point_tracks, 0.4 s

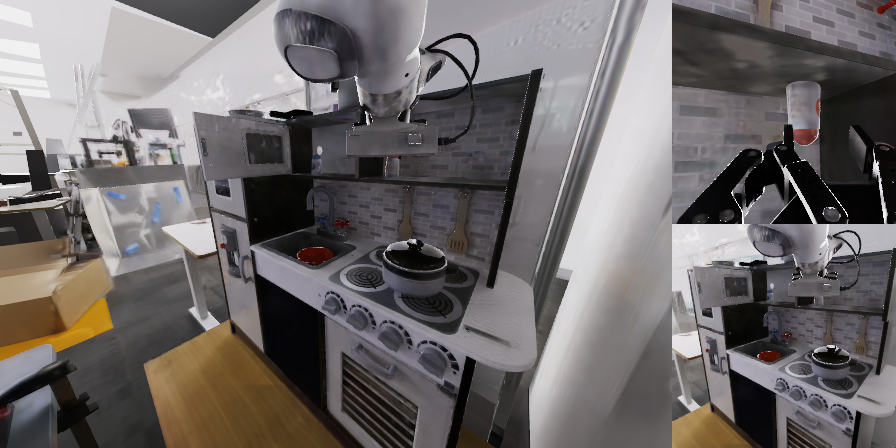R 121 -165 496, 24 23 94, -96 -7 26, 50. Camera 324, -1 -96 -29
0: (387.7, 116.6, 0.383)
1: (403.8, 152.7, 0.487)
2: (373.0, 153.2, 0.505)

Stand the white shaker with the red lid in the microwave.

0: (393.0, 133.3, 0.422)
1: (407.6, 163.5, 0.525)
2: (378.5, 163.6, 0.544)
